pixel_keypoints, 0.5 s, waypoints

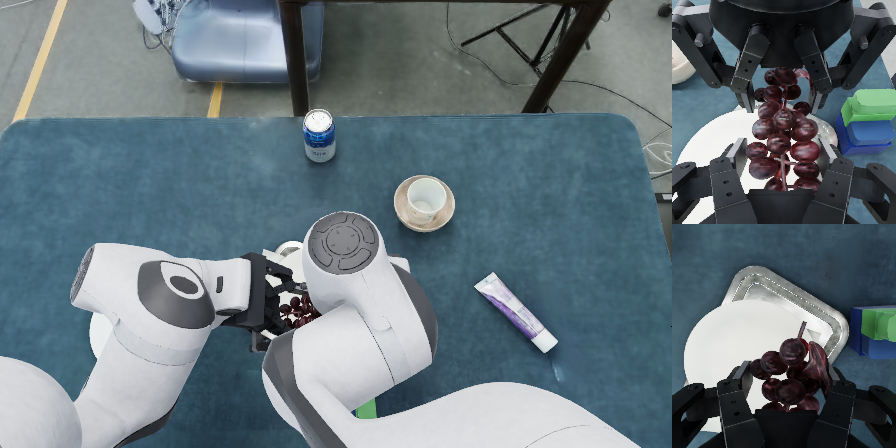R 10 142 746, 1 38 92, 2 92 -38, 57. L -53 141 736, 71 26 65, 2 92 -39, 58. Camera 882, -1 -38 -92

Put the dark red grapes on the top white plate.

R506604499504583506507680492 L403614500467649511467614490
